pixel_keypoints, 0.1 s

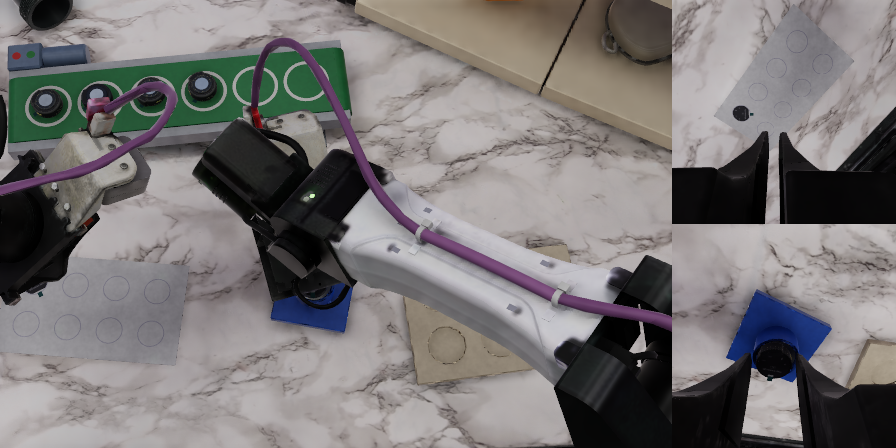R -25 46 841, -9 4 99, 96 -27 10, 37. L -244 33 752, 34 10 94, 57 77 -29, 6. Camera 853, 1 -35 -94

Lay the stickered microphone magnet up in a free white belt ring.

R485574500457579501494562499 L130541500241602492205511508
